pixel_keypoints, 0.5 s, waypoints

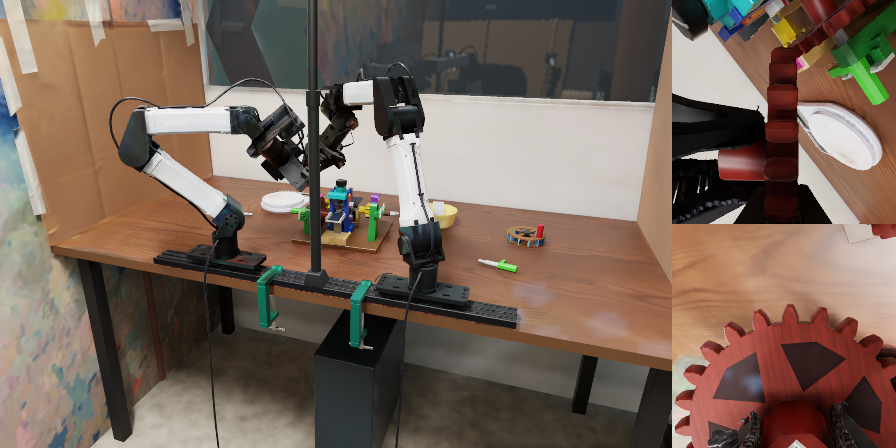R -79 -145 1371, -60 76 26, 62 65 -44, 25. L -109 -143 1337, 33 29 90, -71 71 3, 11. Camera 575, 0 -93 -36

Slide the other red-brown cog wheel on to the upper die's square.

R497370500465412502477431498 L441392500457424500463417500
